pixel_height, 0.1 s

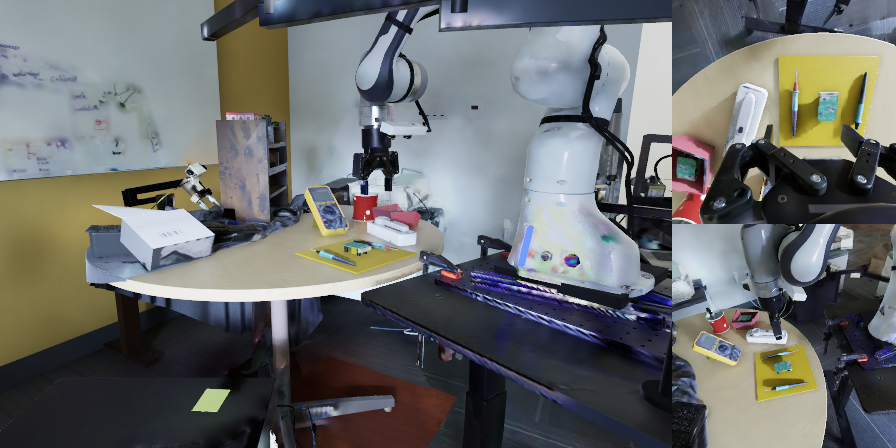R 104 154 1080, 2 100 -2, -73 0 -68, 88. Camera 304, 0 21 98, 100 1 0

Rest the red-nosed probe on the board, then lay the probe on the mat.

R378193151502499502499
